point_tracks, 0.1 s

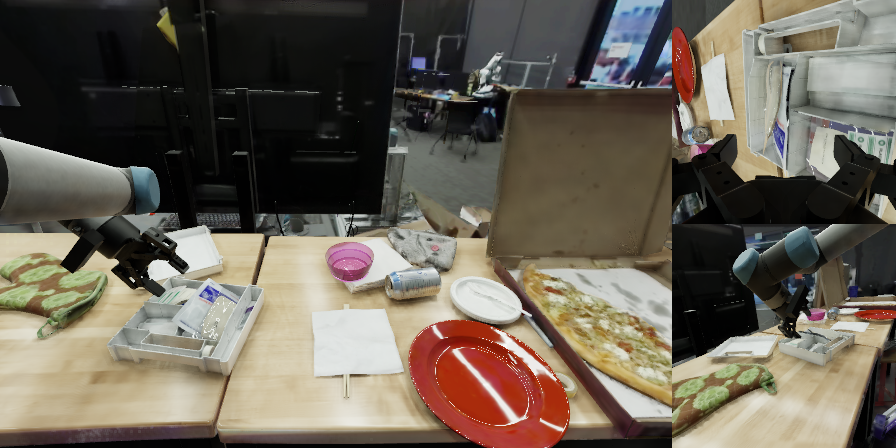R -330 114 655, 68 68 27, -72 57 39, 85. Camera 518, 3 -88 -47
0: (120.6, 241.2, 0.623)
1: (186.1, 267.2, 0.635)
2: (158.8, 293.6, 0.676)

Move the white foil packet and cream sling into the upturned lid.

0: (129.6, 246.9, 0.631)
1: (188.2, 278.0, 0.650)
2: (171.6, 293.5, 0.675)
